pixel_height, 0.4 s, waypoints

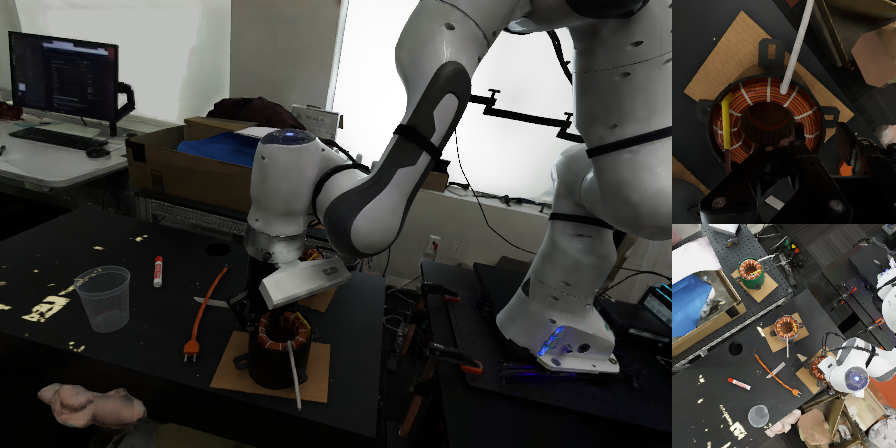R -57 438 434, -3 100 1, -78 -1 -63, 34. Camera 572, 7 44 90, 99 -16 0

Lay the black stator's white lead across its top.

R306353169507537502501
